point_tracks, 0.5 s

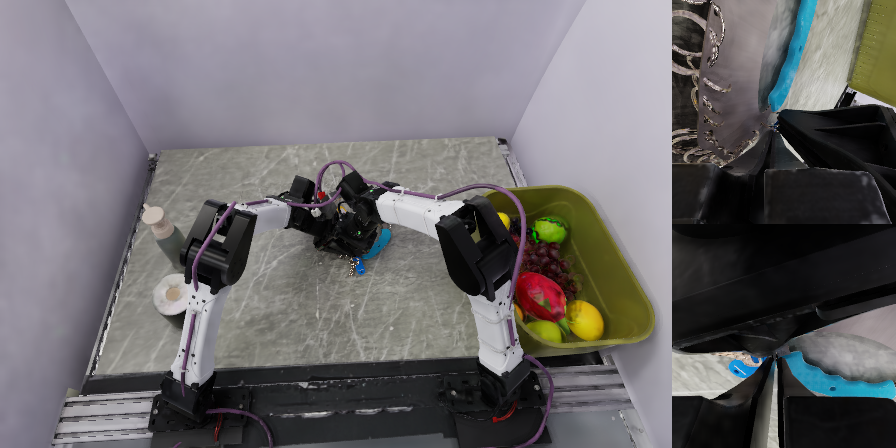R 56 71 981, -31 45 84, 38 -75 54, 4. L 35 69 987, 85 34 41, 53 -42 -74, 2. Camera 881, -2 -57 -82
0: (375.6, 231.6, 0.880)
1: (355.8, 255.1, 0.975)
2: (359.0, 247.7, 0.988)
10: (309.2, 235.3, 0.937)
11: (351.6, 248.7, 0.979)
12: (347.0, 251.8, 0.995)

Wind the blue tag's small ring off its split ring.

0: (385.5, 236.4, 0.879)
1: (356.7, 253.7, 0.970)
2: (359.3, 247.5, 0.981)
10: (307.6, 234.1, 0.936)
11: (350.0, 247.6, 0.978)
12: (345.7, 250.4, 0.993)
